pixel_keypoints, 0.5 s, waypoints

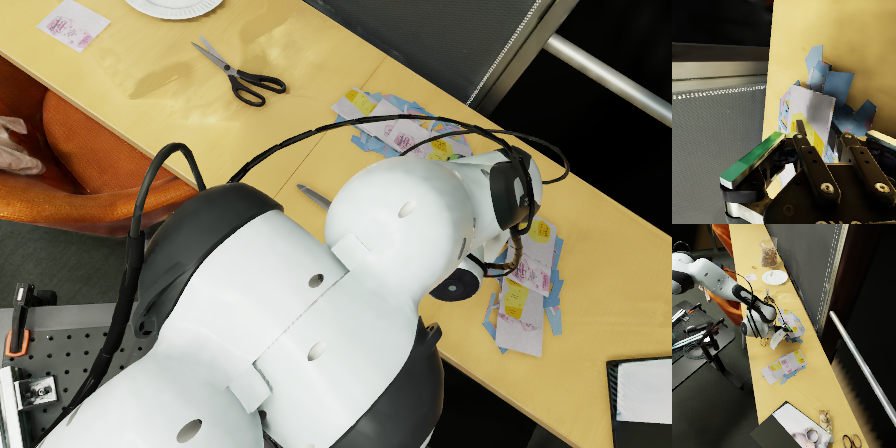R 207 -98 951, 17 -52 84, -30 78 55, 29. Camera 852, 15 -34 -93

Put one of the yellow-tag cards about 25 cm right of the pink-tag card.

R623453459624398471619412455
